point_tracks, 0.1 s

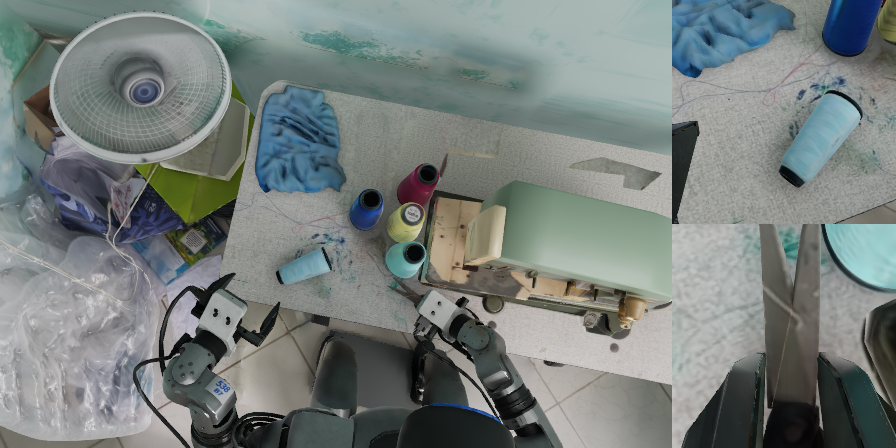R 170 156 1014, -52 -29 80, 57 -82 8, 17. L -131 109 807, 45 -59 67, 84 53 -10, 82. Camera 1052, 0 -16 -99
0: (465.8, 330.3, 0.917)
1: (416.5, 310.5, 1.012)
2: (427.0, 294.8, 1.015)
10: (205.8, 350.6, 0.726)
11: (279.8, 310.6, 0.802)
12: (226.3, 275.7, 0.812)

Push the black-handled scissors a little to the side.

0: (479.4, 333.7, 0.921)
1: (430.6, 309.9, 1.015)
2: (436.1, 301.5, 1.016)
